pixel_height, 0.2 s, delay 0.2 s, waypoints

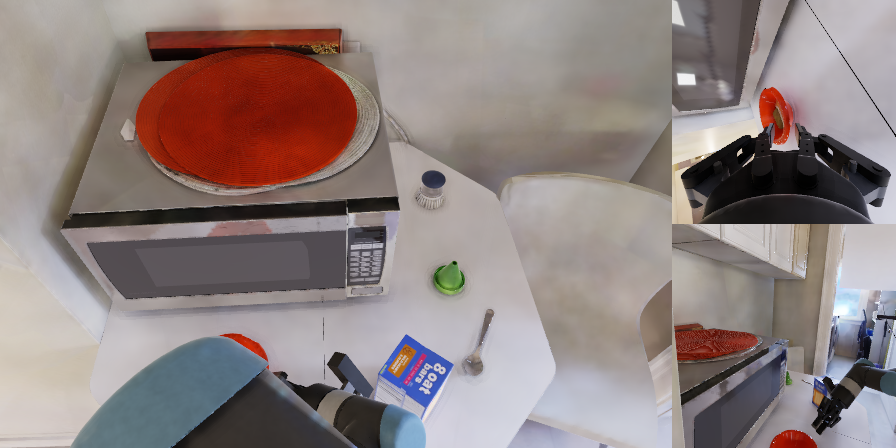R -113 834 293, -68 59 42, 50 81 -32, 33. Camera 912, 0 78 62, 100 1 0

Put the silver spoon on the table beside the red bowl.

R279387078501500500500
